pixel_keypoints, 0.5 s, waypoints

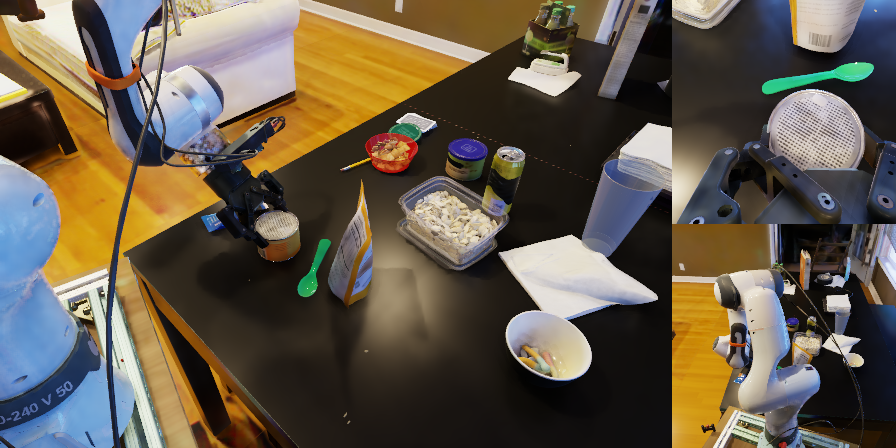R -111 14 858, 63 74 25, -44 60 -67, 83. Camera 623, -1 -75 -67

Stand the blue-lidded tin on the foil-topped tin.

R400439497456486500426538495
